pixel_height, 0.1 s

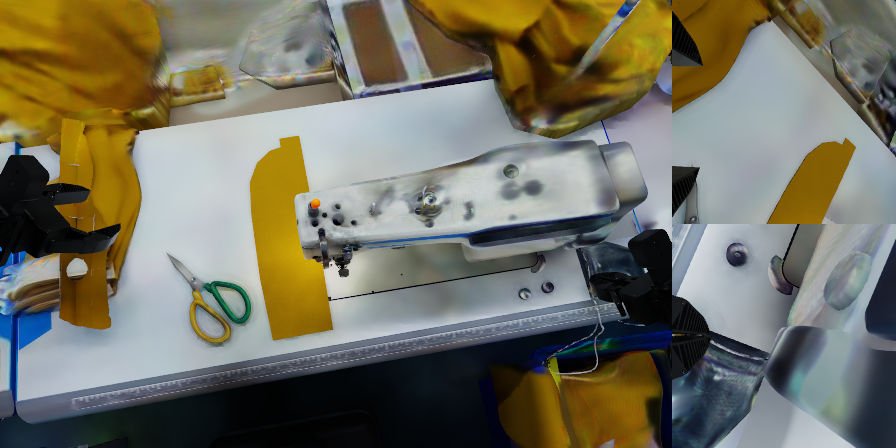R 484 929 167, -21 91 35, 85 0 53, 0. L -390 815 268, 44 79 43, 70 0 -71, 80. Camera 955, 0 96 29, 100 0 0

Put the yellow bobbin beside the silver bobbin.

R598283022500500500500 L104212140500500500499
